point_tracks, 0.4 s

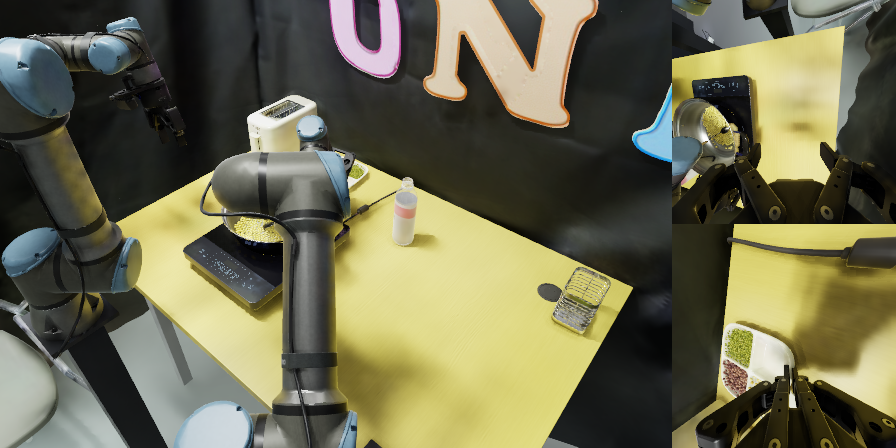R -12 -115 1506, 18 43 89, -33 88 -35, 6. L -439 -216 1326, 22 84 49, -72 -21 67, 87. Camera 912, -2 -76 -65
0: (324.2, 166.3, 1.399)
1: (333.4, 183.4, 1.510)
2: (330.6, 190.5, 1.501)
10: (157.0, 101.9, 1.267)
11: (165.0, 142.6, 1.361)
12: (184.6, 146.4, 1.290)

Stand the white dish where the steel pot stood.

0: (324.0, 159.4, 1.385)
1: (332.9, 177.8, 1.495)
2: (330.7, 183.3, 1.488)
10: (156.9, 101.8, 1.267)
11: (164.9, 142.6, 1.361)
12: (184.5, 146.4, 1.290)
